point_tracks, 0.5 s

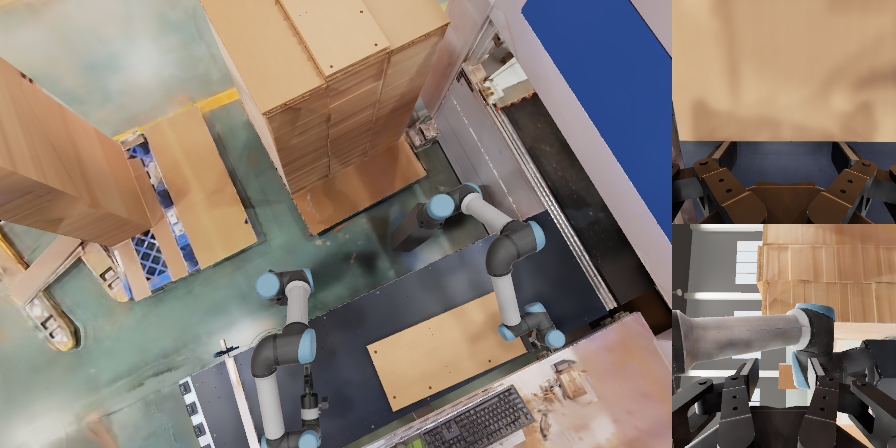R -122 618 1597, -8 -98 21, 1 21 98, 44. L 938 542 1855, 3 19 98, -37 -91 19, 85. Camera 1941, 0 -20 -98
0: (309.3, 397.9, 1.572)
1: (306.9, 369.3, 1.565)
2: (308.1, 366.7, 1.628)
10: (536.1, 335.1, 1.737)
11: (519.3, 322.6, 1.865)
12: (529.1, 342.8, 1.845)

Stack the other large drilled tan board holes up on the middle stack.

0: (309.4, 397.8, 1.572)
1: (306.9, 369.2, 1.565)
2: (308.1, 366.6, 1.629)
10: (529.4, 338.4, 1.731)
11: (513.2, 325.5, 1.858)
12: (522.6, 346.0, 1.838)
